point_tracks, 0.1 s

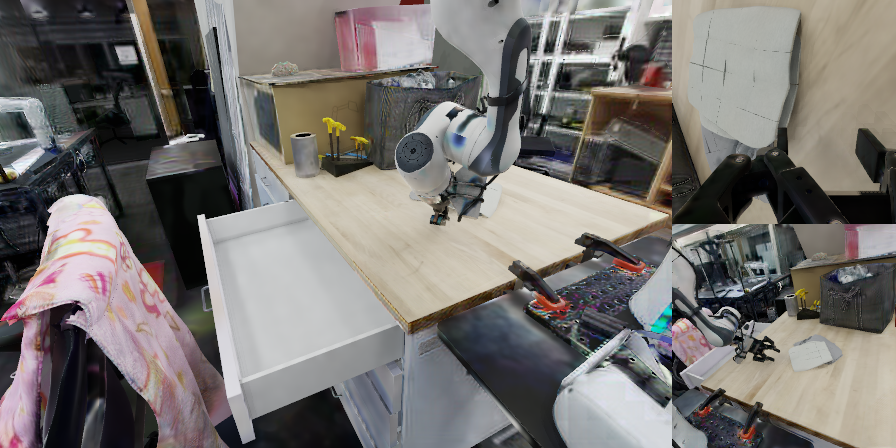R 299 -43 870, 47 24 85, -28 95 -11, 55. Camera 629, -7 -88 -48
0: (439.0, 193.8, 0.768)
1: (451.4, 194.8, 0.874)
2: (444.5, 221.4, 0.866)

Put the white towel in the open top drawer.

0: (439.5, 190.5, 0.774)
1: (451.8, 190.4, 0.880)
2: (444.9, 216.6, 0.874)
